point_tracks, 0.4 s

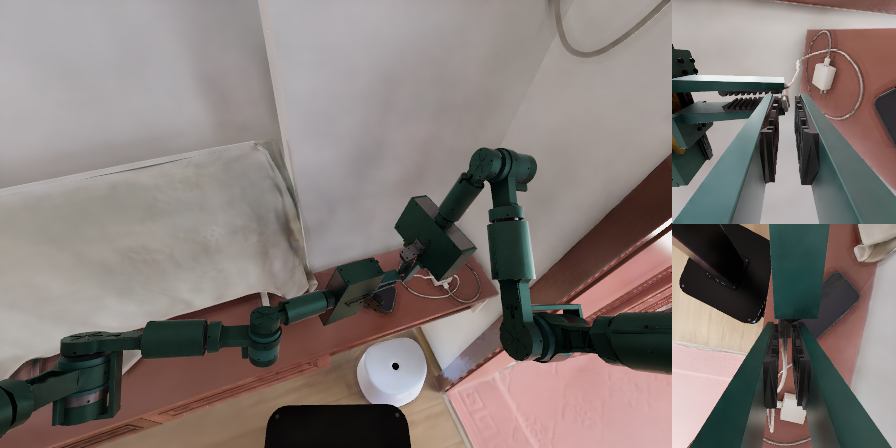R 156 110 714, -29 70 65, -47 -70 54, 10. L 123 120 710, 82 -15 55, -32 68 66, 11. Base. Camera 832, -1 -61 -79
0: (431.9, 237.0, 0.636)
1: (409.7, 278.6, 0.706)
2: (401.9, 268.2, 0.722)
10: (348.1, 292.3, 0.644)
11: (388.6, 282.1, 0.720)
12: (394.7, 274.0, 0.699)
base: (0.000, 0.000, 0.000)

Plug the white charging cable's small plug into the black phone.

0: (432.1, 237.0, 0.636)
1: (408.6, 276.8, 0.708)
2: (403.3, 269.8, 0.719)
10: (347.2, 293.3, 0.639)
11: (387.8, 284.7, 0.717)
12: (395.7, 273.8, 0.690)
